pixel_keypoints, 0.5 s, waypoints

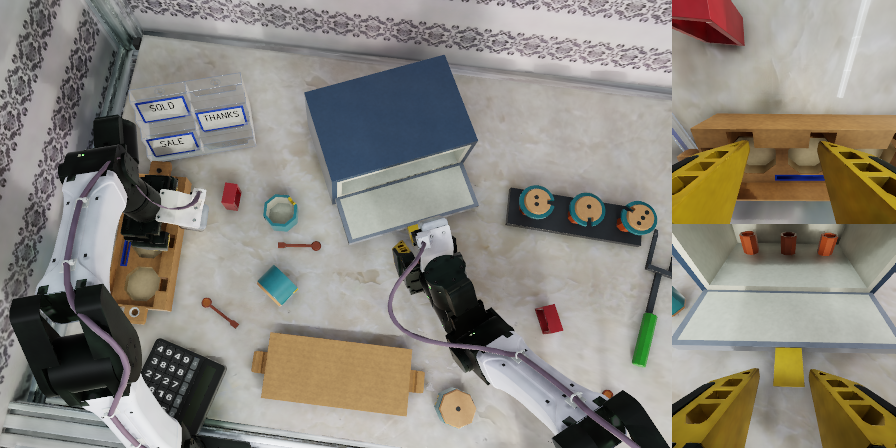R 143 33 928, -23 -60 77, 96 -28 7, 47. L -297 -9 929, 9 25 96, -8 97 -25, 64. Camera 946, 0 -24 -97

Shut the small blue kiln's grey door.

R607596506565531504598517504 L305462511331525510338461509
